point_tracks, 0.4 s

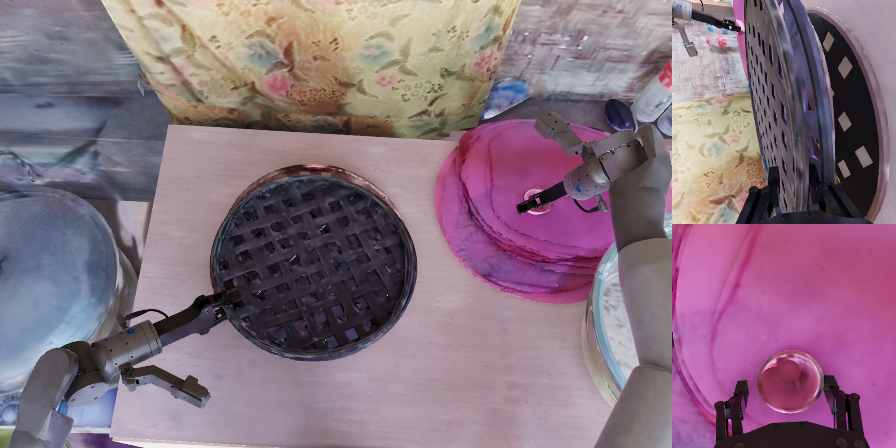R 406 -43 1008, -11 21 97, 93 -33 17, 71. L -176 134 868, 79 -32 53, -24 63 74, 26. Camera 948, 0 -43 -90
0: (571.9, 185.5, 0.891)
1: (518.6, 209.9, 1.000)
2: (557.6, 195.4, 1.016)
10: (167.1, 331.7, 0.805)
11: (233.0, 308.5, 0.885)
12: (235.4, 294.7, 0.851)

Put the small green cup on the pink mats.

0: (581.0, 192.3, 0.810)
1: (517.7, 216.1, 0.915)
2: (557.3, 196.3, 0.937)
10: (152.7, 336.3, 0.778)
11: (218.1, 318.4, 0.870)
12: (224.4, 303.6, 0.839)
